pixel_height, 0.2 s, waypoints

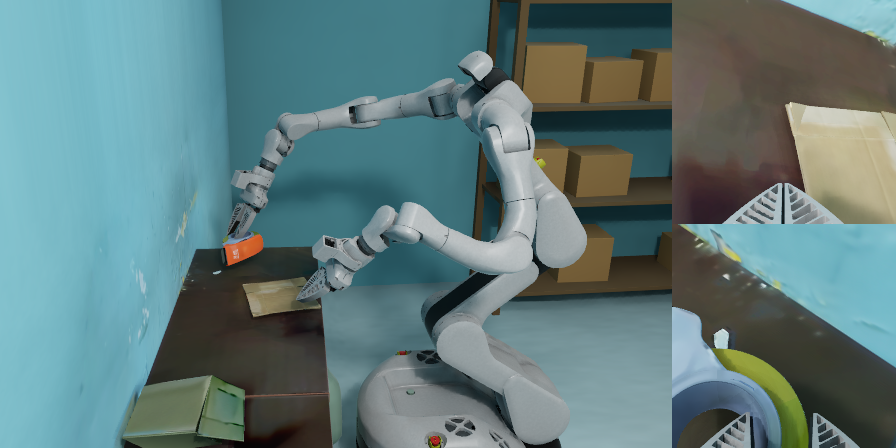R -334 767 1999, -44 86 -28, -63 -7 77, 36. L -89 777 1556, -66 71 24, -8 -38 92, 0. Camera 854, 0 34 94, 100 0 0

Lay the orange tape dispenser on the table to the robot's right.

R234238074500500500464 L302298077500500500500
